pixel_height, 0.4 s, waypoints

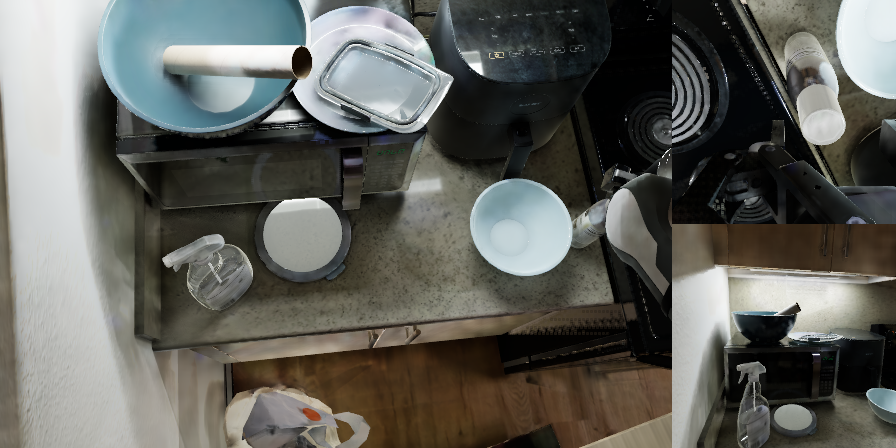R 466 888 314, 5 98 17, -94 -1 33, 66. Camera 1126, 0 96 29, 100 0 0

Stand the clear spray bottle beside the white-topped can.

R635199243500501499501
